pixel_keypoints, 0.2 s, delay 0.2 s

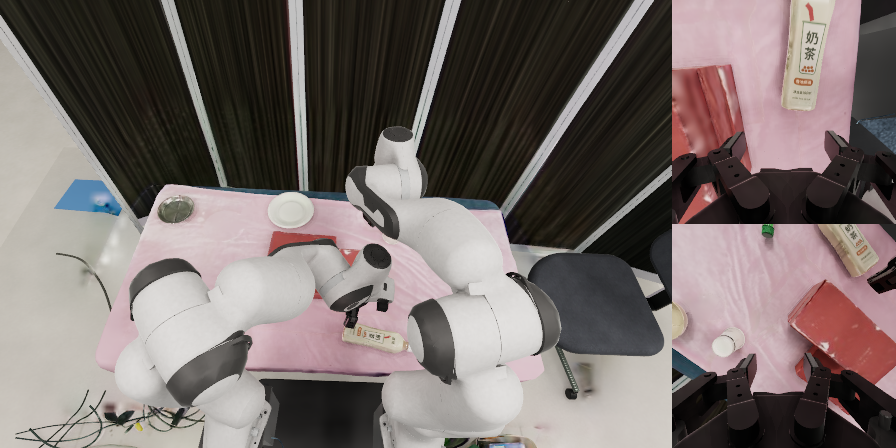R 131 -19 1113, -3 57 82, -81 47 -35, 50. L 38 253 1104, -17 55 82, -13 81 -57, 81. Camera 1204, 3 -57 -82

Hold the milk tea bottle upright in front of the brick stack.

R550452500551483499536498502 L540619508525664509530616507
